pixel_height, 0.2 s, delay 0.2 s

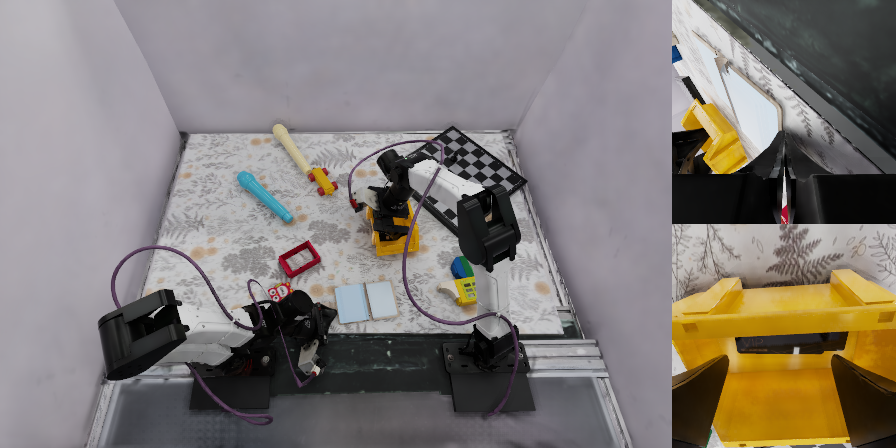R 153 909 566, -28 96 -3, -8 0 100, 92. L -13 942 306, 73 67 12, -66 74 -10, 0. Camera 953, 0 85 53, 100 1 0

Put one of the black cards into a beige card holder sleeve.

R391225034500501497501 L333316009499500501500
